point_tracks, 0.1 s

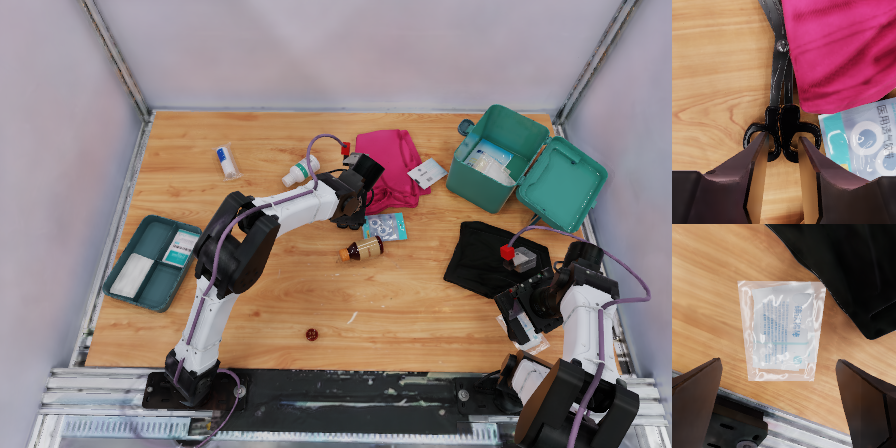R 393 203 952, -13 26 96, 88 -41 23, 85. L 32 -17 1111, 10 -4 99, 99 13 -9, 23. Camera 979, -1 -50 -87
0: (563.3, 319.7, 0.837)
1: (507.8, 335.3, 0.940)
2: (548.4, 311.6, 0.964)
10: (345.7, 218.2, 0.992)
11: (358.6, 218.0, 1.109)
12: (340.6, 215.8, 1.113)

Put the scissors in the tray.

0: (560.5, 321.3, 0.850)
1: (505.8, 336.6, 0.953)
2: (546.3, 313.1, 0.977)
10: (341.3, 222.5, 0.994)
11: (354.3, 223.0, 1.112)
12: (335.9, 220.6, 1.115)
